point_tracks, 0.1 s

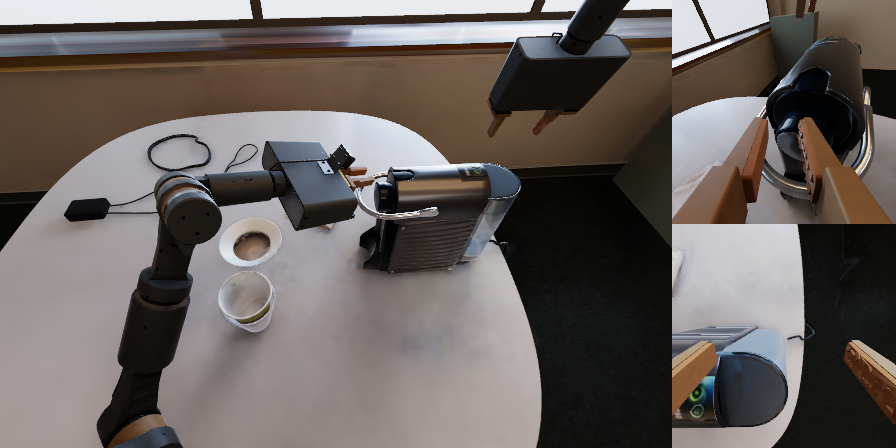R 309 -164 549, -1 46 89, 100 -5 4, 72. L 45 -79 528, 83 -15 54, 45 76 -48, 16. Base. Head 0 50. Camera 593, 0 -64 -77
0: (560.3, 65.4, 0.443)
1: (489.8, 129.4, 0.547)
2: (542.1, 127.5, 0.551)
10: (298.3, 182.5, 0.463)
11: (368.6, 184.0, 0.519)
12: (357.9, 168.9, 0.536)
base: (0.000, 0.000, 0.000)
head: (0.001, 0.872)

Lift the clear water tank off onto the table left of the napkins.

0: (547.7, 78.4, 0.461)
1: (481.8, 137.9, 0.566)
2: (532.4, 136.0, 0.570)
10: (316.8, 162.1, 0.441)
11: (387.3, 169.3, 0.499)
12: (375.3, 155.1, 0.518)
base: (0.000, 0.000, 0.001)
